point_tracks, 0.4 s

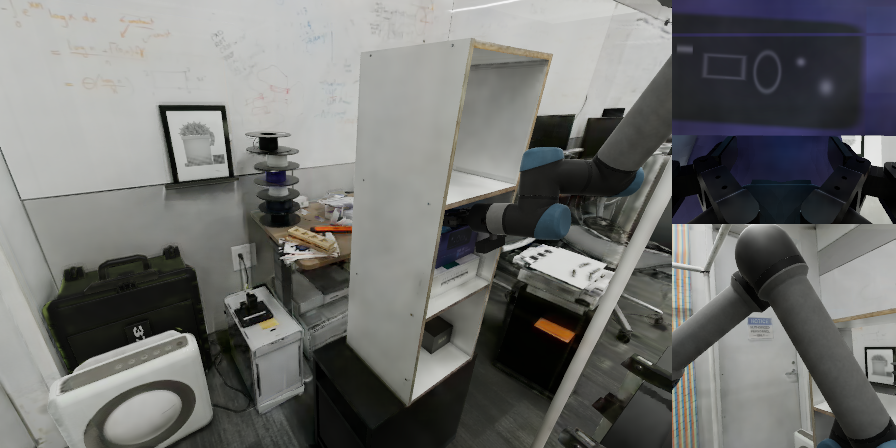R 300 -25 878, -55 -8 83, -82 20 -53, 81. Camera 217, 3 -92 -40
0: (480.6, 217.8, 0.779)
1: (451.9, 212.1, 0.905)
2: (429.3, 218.8, 0.852)

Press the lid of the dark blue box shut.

0: (482.7, 217.6, 0.769)
1: (454.3, 208.9, 0.895)
2: (430.2, 215.0, 0.840)
